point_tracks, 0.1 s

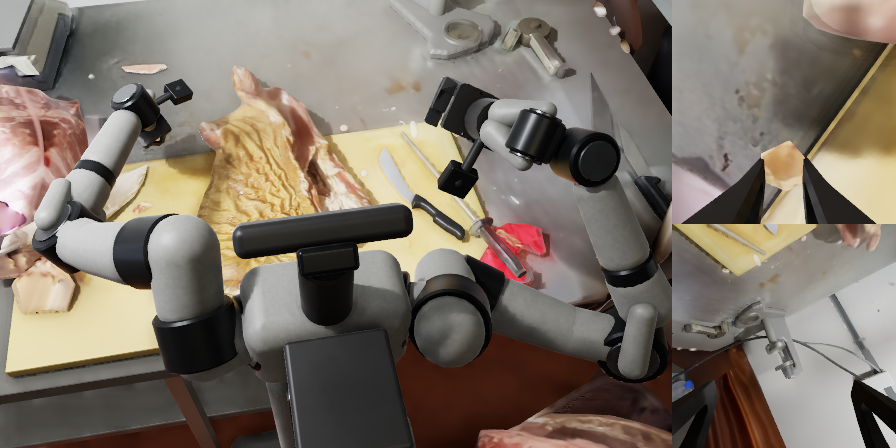R 187 -162 935, -14 -25 96, -91 -34 -22, 89. L -374 -181 1319, 2 26 96, 64 74 -22, 24. Camera 1040, 0 -59 -81
0: (493.4, 122.0, 0.820)
1: (494.6, 127.7, 0.947)
2: (430.3, 99.5, 0.923)
10: (137.3, 111.9, 1.203)
11: (162.1, 144.4, 1.314)
12: (149.9, 129.5, 1.324)

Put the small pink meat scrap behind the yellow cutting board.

0: (493.5, 122.0, 0.820)
1: (494.7, 127.6, 0.947)
2: (430.4, 99.4, 0.923)
10: (145.8, 104.4, 1.227)
11: (166.2, 130.1, 1.343)
12: (159.7, 124.1, 1.346)
